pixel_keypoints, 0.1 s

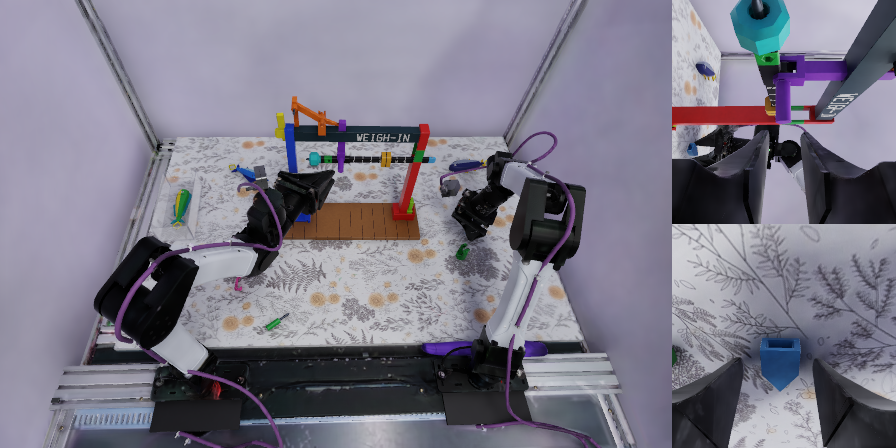R 382 15 1075, -25 45 86, 50 -70 51, 54. L -20 -104 866, 44 -74 51, 2 -56 -83, 25. Camera 899, 2 -57 -82

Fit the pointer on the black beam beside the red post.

R662477500631520503638495499 L465489500491419496491442503
